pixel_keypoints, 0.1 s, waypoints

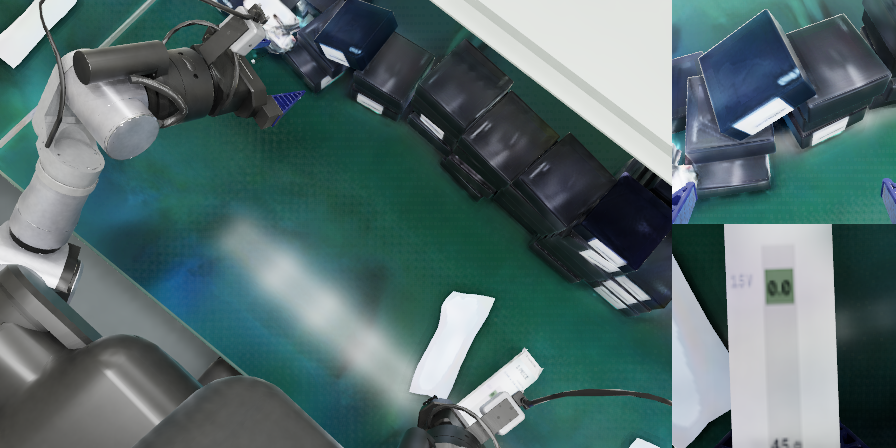R 186 299 910, 31 -4 95, 60 79 -16, 42. L -77 -224 864, 68 -33 65, 55 82 -15, 91. Camera 1026, 0 -20 -98

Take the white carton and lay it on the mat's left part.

R609825481601752483627784488 L378315496463343497438263493
